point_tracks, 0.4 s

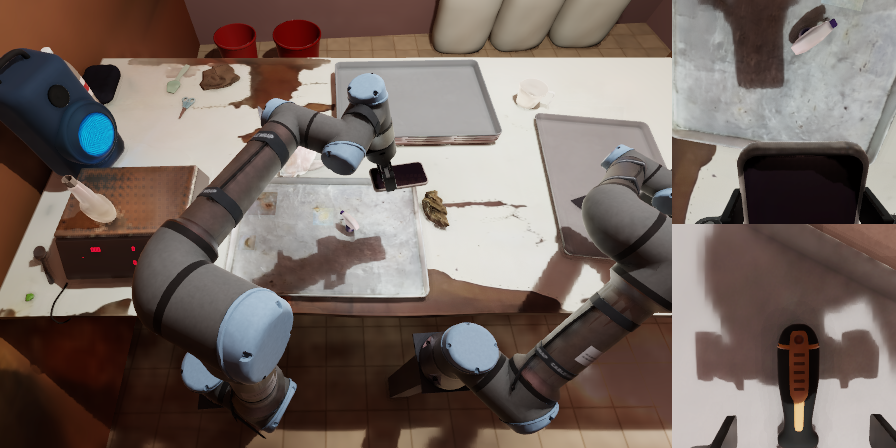R 954 -5 1165, 0 50 87, -94 29 -17, 88. L 137 -124 940, 25 44 86, -18 -86 48, 77. Camera 1069, 0 -49 -87
0: (649.2, 202.8, 1.061)
1: (633.9, 218.0, 1.174)
2: (608.0, 227.2, 1.156)
10: (380.5, 150.7, 0.836)
11: (382.5, 164.2, 0.964)
12: (391.5, 192.8, 0.916)

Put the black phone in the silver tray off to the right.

0: (635.9, 187.8, 1.056)
1: (620.3, 202.9, 1.172)
2: (596.2, 214.2, 1.150)
10: (380.9, 151.3, 0.836)
11: (384.5, 170.5, 0.954)
12: (389.7, 187.3, 0.926)
